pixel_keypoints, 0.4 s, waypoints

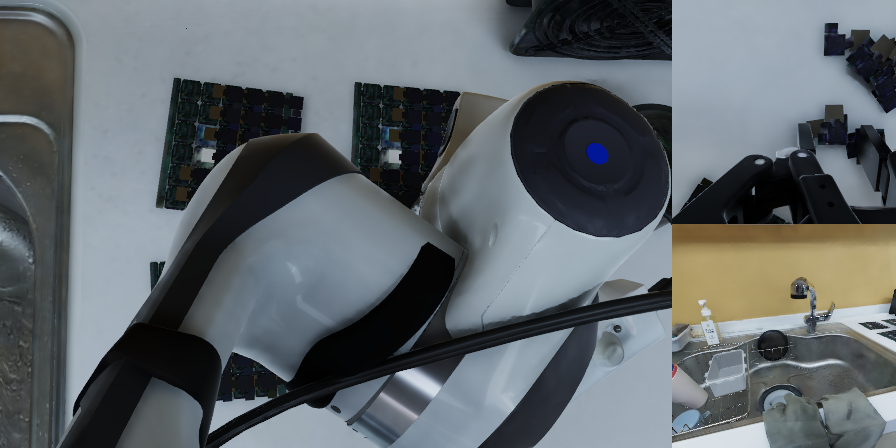R 61 56 701, -12 24 96, -85 47 -22, 32. Camera 699, 12 -23 -97

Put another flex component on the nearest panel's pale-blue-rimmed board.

R618564502609584502552634502
